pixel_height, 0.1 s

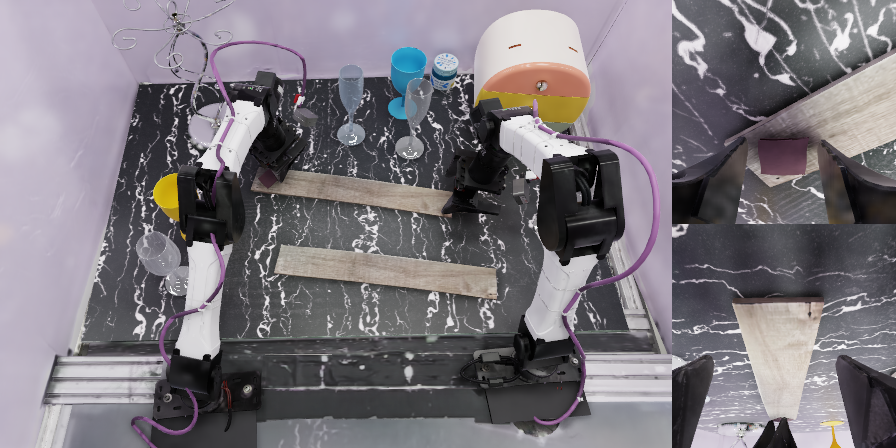R 225 911 566, -13 99 1, -17 -1 -98, 91. L -172 937 652, 16 98 15, 73 -1 -69, 54. Camera 962, -3 88 47, 100 3 0

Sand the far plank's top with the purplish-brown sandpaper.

R451192051500500500501 L275169028500500500459
